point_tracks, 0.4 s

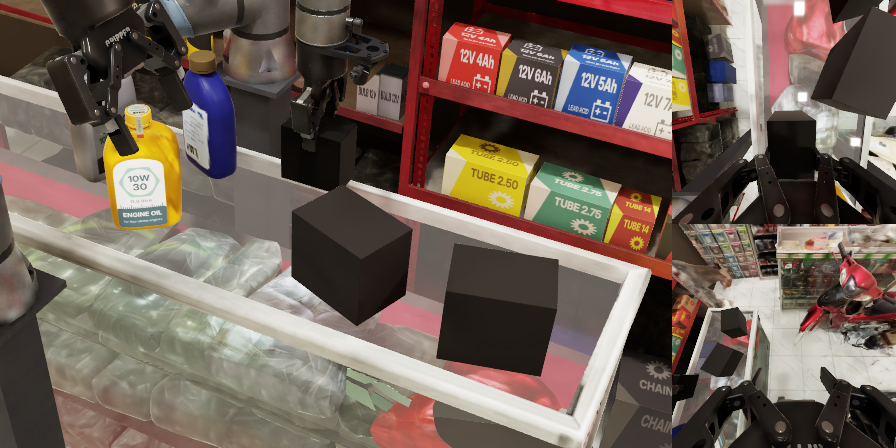R -166 -87 862, 39 83 38, -43 54 -72, 87. L -26 -134 1399, -4 79 61, -44 53 -72, 58. Camera 894, 3 -79 -61
0: (96.3, 13.8, 0.816)
1: (190.8, 106.2, 0.900)
2: (125.2, 159.4, 0.823)
10: (321.6, 65.8, 1.326)
11: (307.1, 148.4, 1.371)
12: (330.4, 124.5, 1.427)

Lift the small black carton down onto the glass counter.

10: (306.1, 90.9, 1.393)
11: (298.7, 162.7, 1.452)
12: (309.9, 151.0, 1.480)
